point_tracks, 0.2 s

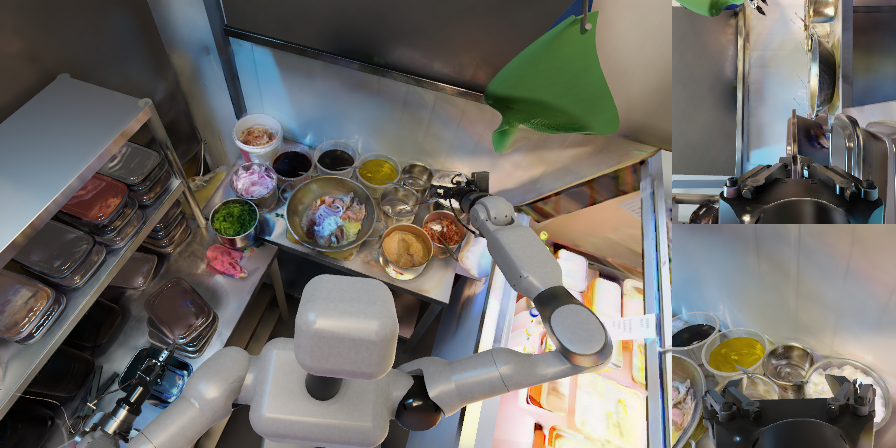R 347 -131 1253, -17 -36 92, 98 -13 13, 88. L -452 337 1091, 46 -75 47, -2 52 85, 7. Camera 1276, 3 -54 -84
0: (460.6, 194.1, 1.143)
1: (427.5, 185.2, 1.246)
2: (459.2, 181.3, 1.260)
10: (145.5, 384.5, 1.035)
11: (176.6, 345.2, 1.102)
12: (173.4, 342.8, 1.080)

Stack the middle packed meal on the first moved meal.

10: (146.7, 386.3, 1.037)
11: (177.1, 346.6, 1.102)
12: (174.7, 344.8, 1.085)
